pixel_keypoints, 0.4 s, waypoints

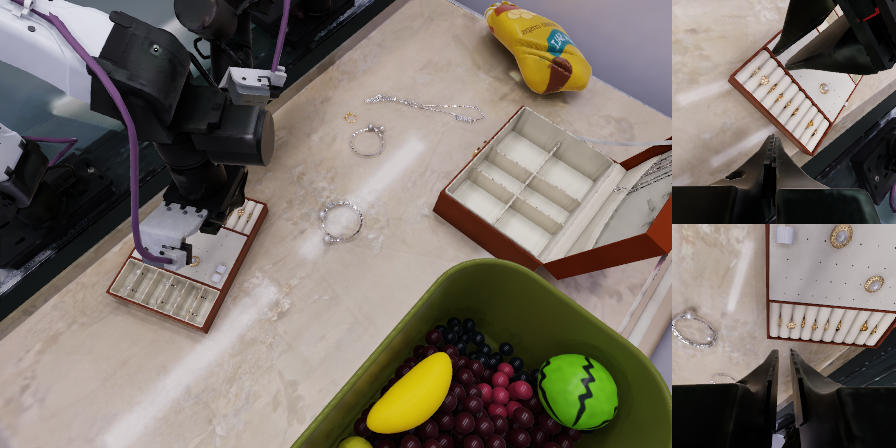R -144 -31 616, 3 54 84, -96 -21 17, 11. L -161 -103 665, 3 99 12, -84 9 -53, 0. Camera 622, 0 -45 -89

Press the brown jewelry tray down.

R380386513408469520392461517 L380291489373414479386415481
